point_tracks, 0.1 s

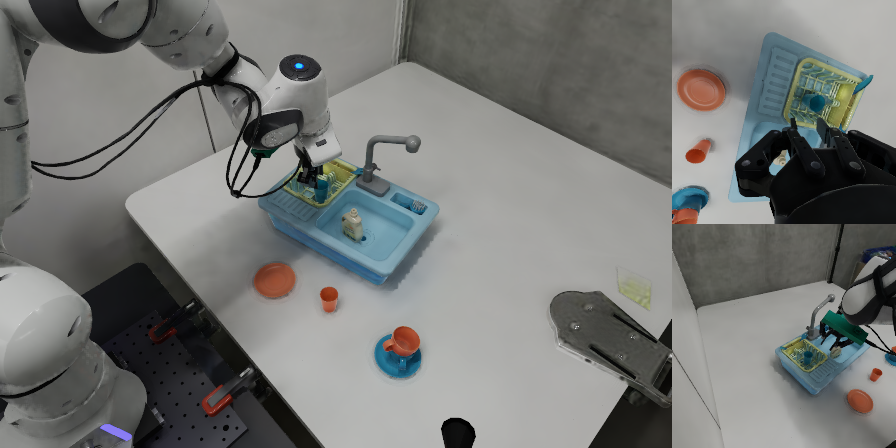R -47 -109 1033, 3 45 89, 31 -85 42, 37. Camera 878, 1 -67 -74
0: (311.7, 146.9, 0.926)
1: (311.8, 187.6, 1.022)
2: (319.7, 168.1, 1.045)

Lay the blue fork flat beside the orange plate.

0: (323.8, 135.7, 0.970)
1: (325.7, 179.5, 1.056)
2: (334.5, 162.5, 1.083)
